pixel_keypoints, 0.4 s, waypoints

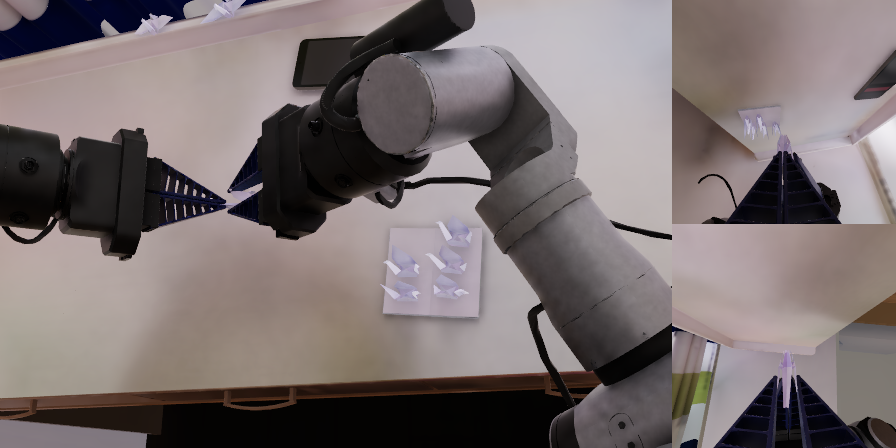R -100 -24 691, -58 23 78, 5 97 -25, 20. L -124 -20 698, 82 12 56, 0 -98 21, 4. Camera 726, -31 -33 -89

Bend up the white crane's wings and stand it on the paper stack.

R497396462427416470428489466 L262444500380457499379485501
